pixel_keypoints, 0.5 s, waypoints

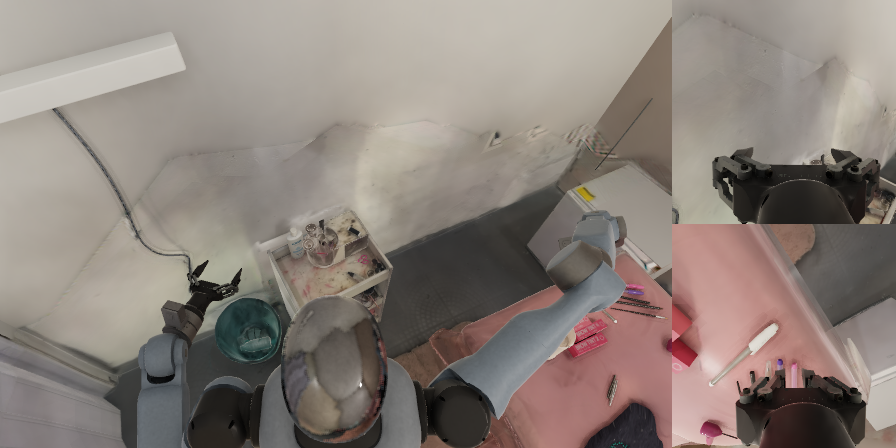R 819 176 1213, 46 55 69, 16 -82 55, 22. L -316 115 1098, 27 -62 73, 96 19 -18, 103. Camera 1398, -2 -55 -83

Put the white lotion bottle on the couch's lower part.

R765541467763581471759558475
